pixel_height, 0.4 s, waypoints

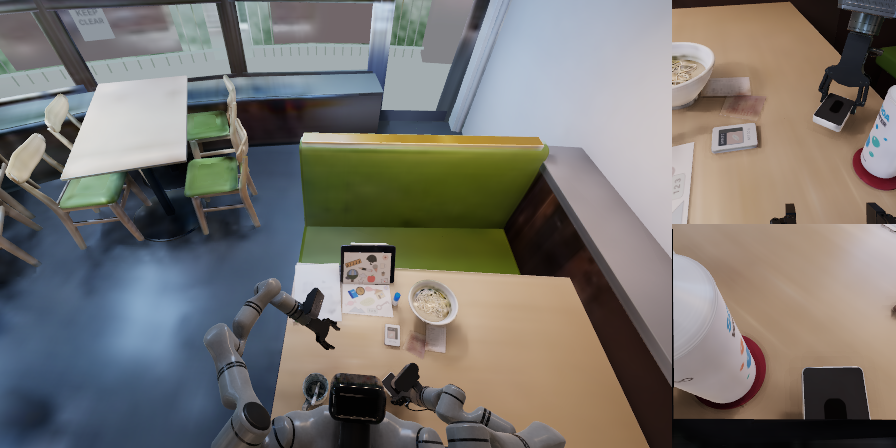R 260 1238 255, -22 94 26, 76 0 65, 60. L 19 1132 413, 68 71 -20, -29 1 -96, 64. Camera 1288, 2 76 65, 100 -2 0

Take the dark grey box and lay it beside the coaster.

R404399037499510500459 L333337157500500500501
